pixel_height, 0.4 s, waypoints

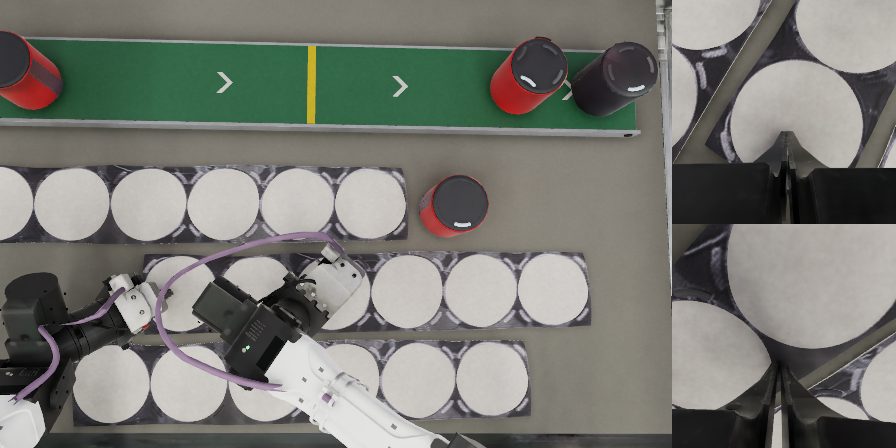R -37 860 -51, 22 94 24, 73 1 -68, 5. L -220 857 -19, 72 56 42, 51 0 -86, 0. Camera 878, 3 99 10, 100 -3 0

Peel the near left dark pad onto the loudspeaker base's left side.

R297305088506490507495 L165296013498499502500
